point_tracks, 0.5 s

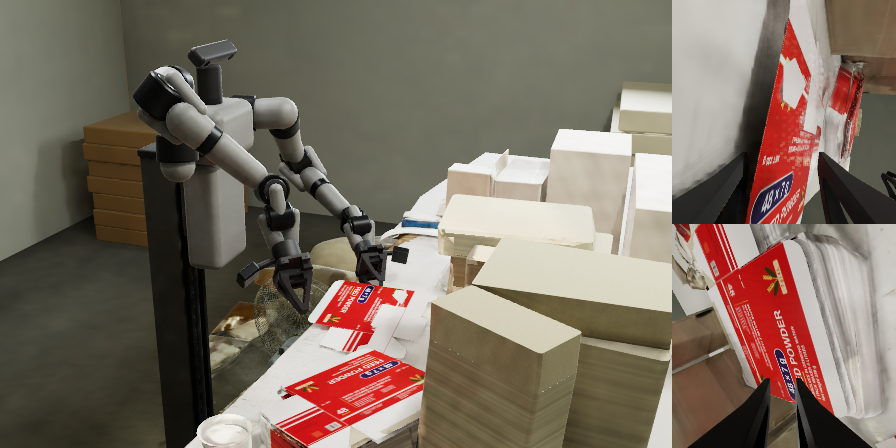R -65 162 1506, 30 87 -40, -18 46 87, 15. L 110 152 1948, 27 67 -69, 9 -74 -67, 44. Camera 841, 0 -94 -34
0: (286.1, 252.6, 1.553)
1: (304.2, 303.5, 1.490)
2: (301.6, 310.2, 1.521)
10: (365.4, 251.3, 2.031)
11: (381.3, 275.4, 1.926)
12: (378.0, 292.7, 1.969)

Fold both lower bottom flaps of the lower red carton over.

0: (281.1, 263.9, 1.538)
1: (300.6, 313.8, 1.470)
2: (297.2, 321.6, 1.500)
10: (366.3, 249.7, 2.024)
11: (382.4, 276.4, 1.923)
12: (378.1, 292.7, 1.969)
